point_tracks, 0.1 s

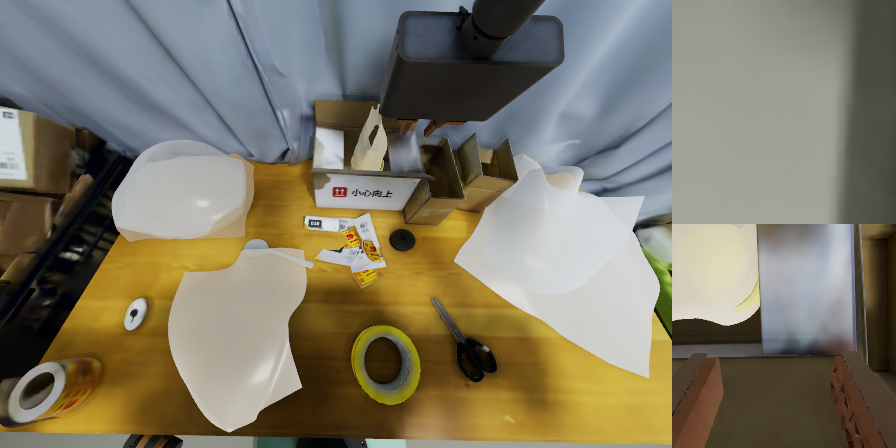R 127 -149 331, 0 9 100, 100 4 -1, 30. L -429 555 712, -2 36 93, 100 1 2, 72. Base. Camera 472, 2 -46 -89
0: (462.5, 64.5, 0.211)
1: (401.0, 128.1, 0.331)
2: (433.1, 129.4, 0.331)
10: (185.9, 404.8, 0.600)
11: (222.4, 389.0, 0.713)
12: (194.8, 389.0, 0.712)
base: (0.000, 0.000, 0.000)

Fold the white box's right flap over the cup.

0: (491.6, 55.2, 0.182)
1: (412.4, 126.4, 0.302)
2: (447.9, 127.8, 0.302)
base: (0.000, 0.000, -0.001)
